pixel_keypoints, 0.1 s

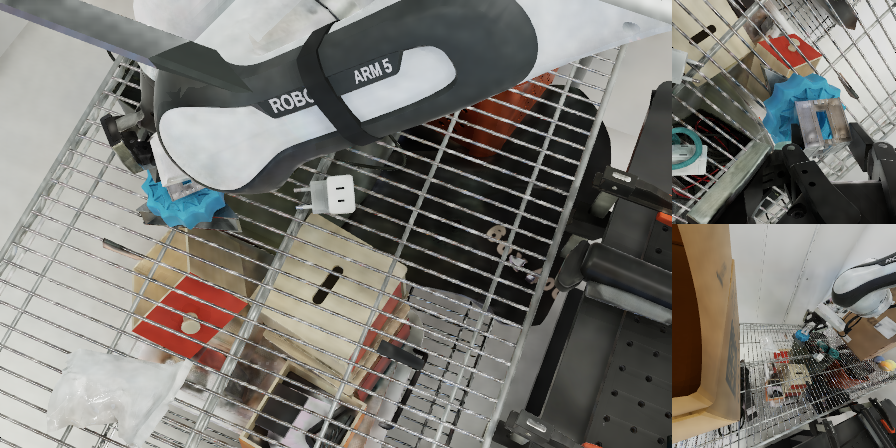R -149 -57 820, -21 46 86, -87 31 -38, 44. Camera 845, 0 -38 -92

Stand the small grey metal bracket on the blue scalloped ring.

R352300505356407496333417514
